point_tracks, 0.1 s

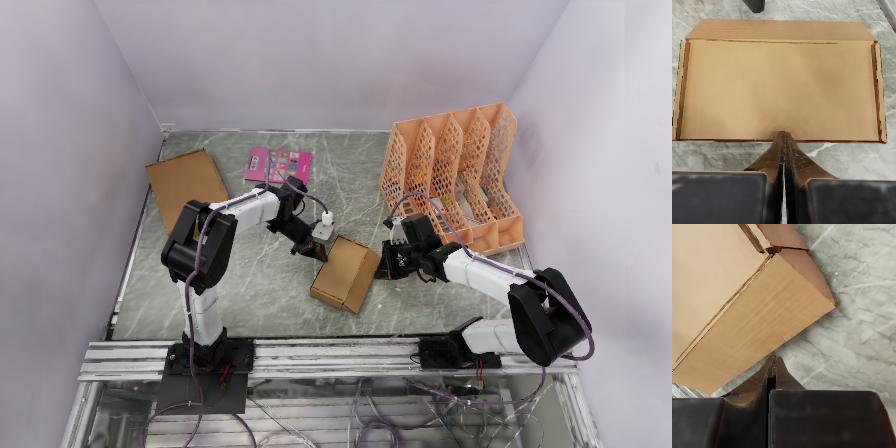R 114 134 989, -60 14 79, 79 -7 61, 0. L -32 91 970, 75 59 28, -41 76 -50, 0. Camera 949, 4 -51 -86
0: (412.4, 272.1, 0.894)
1: (375.7, 274.1, 0.983)
2: (381.0, 272.9, 0.995)
10: (288.3, 231.5, 0.936)
11: (322.5, 261.3, 0.965)
12: (325.7, 255.2, 0.975)

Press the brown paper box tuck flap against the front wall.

0: (410.9, 268.5, 0.890)
1: (373.3, 270.2, 0.977)
2: (378.5, 269.1, 0.989)
10: (288.5, 231.4, 0.937)
11: (322.0, 261.4, 0.968)
12: (325.3, 255.3, 0.977)
